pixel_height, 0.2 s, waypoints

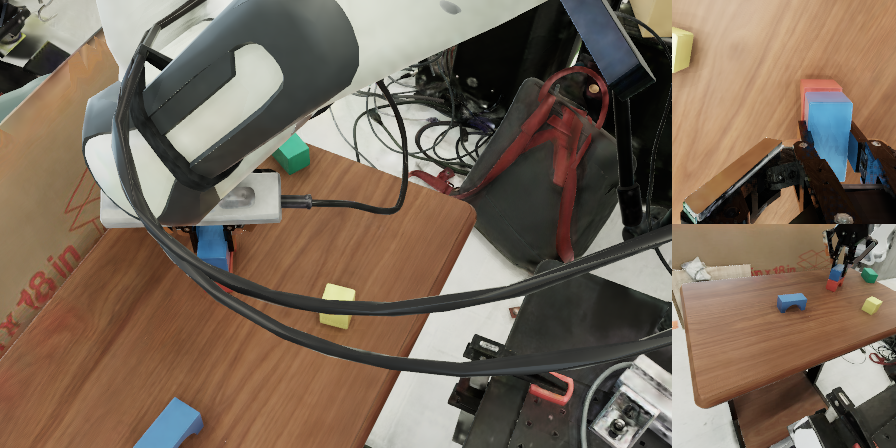R -120 656 475, 1 100 1, -100 1 -3, 29. Camera 707, 0 80 60, 100 0 0

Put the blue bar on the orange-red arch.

R215240050499500501478
